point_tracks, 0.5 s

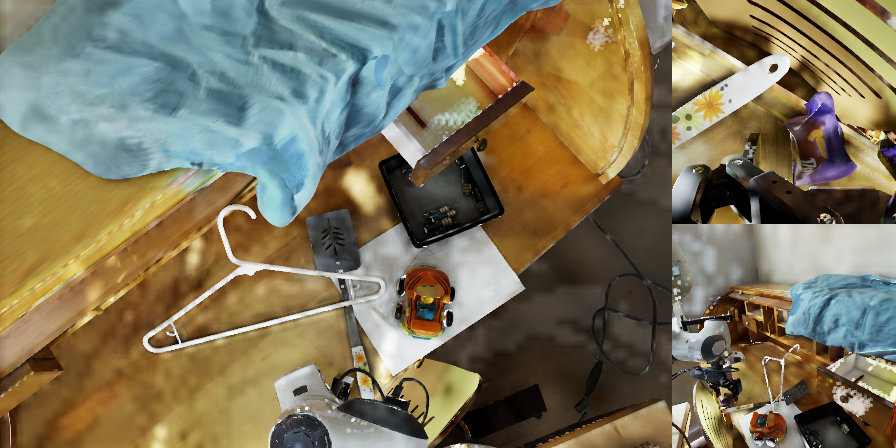R -3 325 907, 10 26 96, -33 92 -21, 81. Camera 968, 0 -23 -97
0: (325.9, 427.3, 0.792)
1: (344.4, 390.4, 0.918)
2: (324.2, 450.9, 0.897)

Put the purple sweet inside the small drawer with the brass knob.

0: (323.3, 424.6, 0.795)
1: (342.2, 388.0, 0.921)
2: (321.7, 448.2, 0.900)
